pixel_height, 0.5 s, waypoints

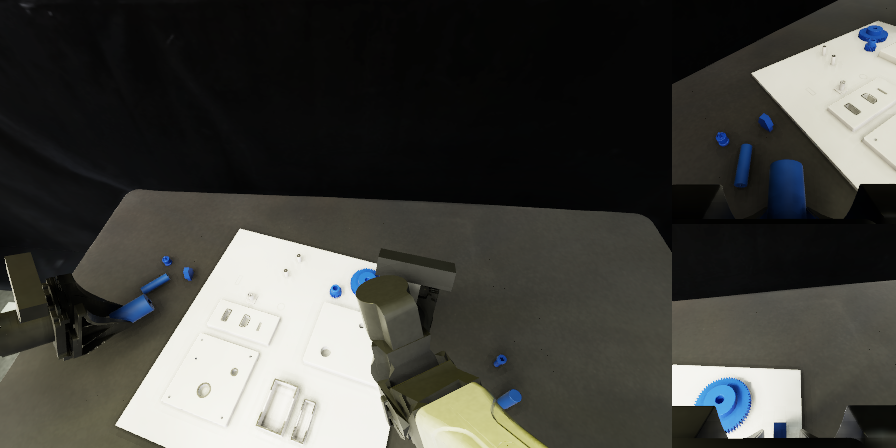R 95 522 244, 23 49 84, 96 0 -27, 31. L -377 530 233, 66 48 57, 63 6 -78, 29. Camera 569, -2 78 63, 100 3 0

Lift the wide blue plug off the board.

R400312029499500501501 L127327019495500494471
